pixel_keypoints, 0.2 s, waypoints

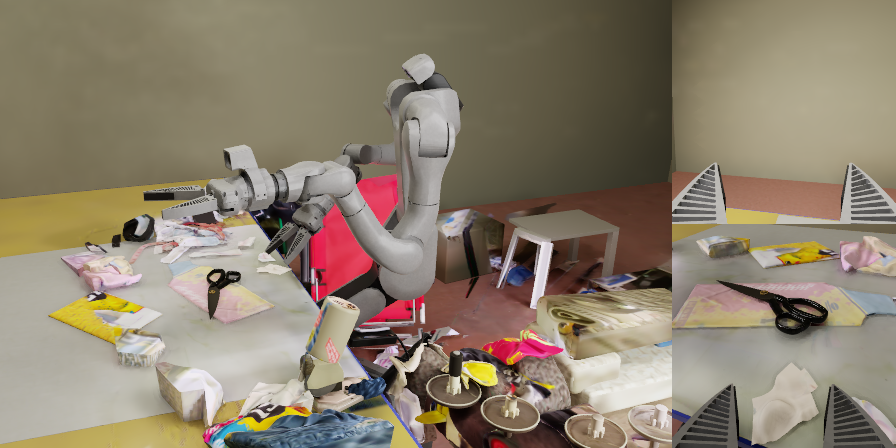R -170 91 1975, -60 77 -23, -62 -27 74, 88. L -349 -38 1306, -87 17 -47, -50 -30 82, 119. Base. Camera 810, 0 -94 -34

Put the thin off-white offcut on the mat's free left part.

R467500501453556500432539503 L381458500313458500333486500 B500500500
